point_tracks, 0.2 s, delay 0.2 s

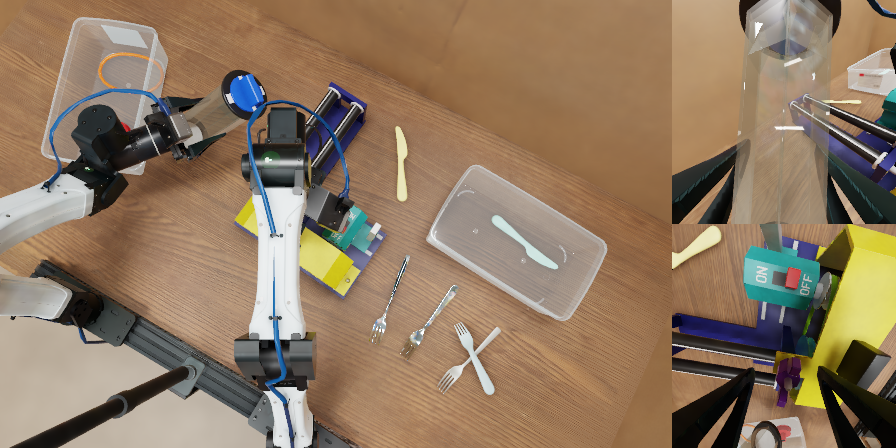R -68 -37 809, 1 15 99, -38 92 -14, 66. L -226 -192 810, 87 -41 27, 38 91 15, 65. Camera 959, 0 -16 -99
0: (291.4, 188.3, 0.690)
1: (308.1, 182.2, 0.815)
2: (289.6, 225.2, 0.803)
10: (147.5, 142.6, 0.778)
11: (221.9, 140.5, 0.816)
12: (202.2, 96.7, 0.803)

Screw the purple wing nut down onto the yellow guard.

0: (290.7, 189.2, 0.693)
1: (288.4, 183.6, 0.818)
2: (308.5, 225.8, 0.805)
10: (147.5, 142.6, 0.778)
11: (217.4, 130.3, 0.813)
12: (207.1, 107.4, 0.806)
